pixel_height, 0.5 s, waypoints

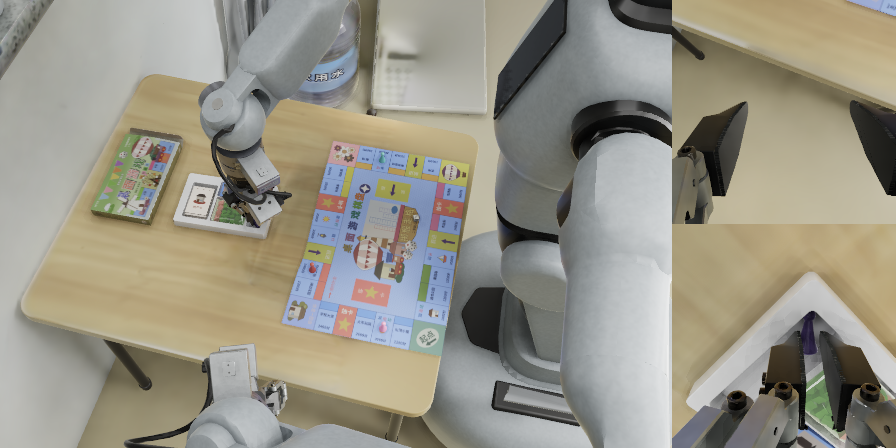R -160 1079 662, 0 100 0, -83 0 -56, 13. L -131 958 303, -7 87 49, 99 0 13, 62. Camera 1101, -1 86 52, 100 1 0

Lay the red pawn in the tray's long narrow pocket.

R255215042497502498501 L250387143500500500499
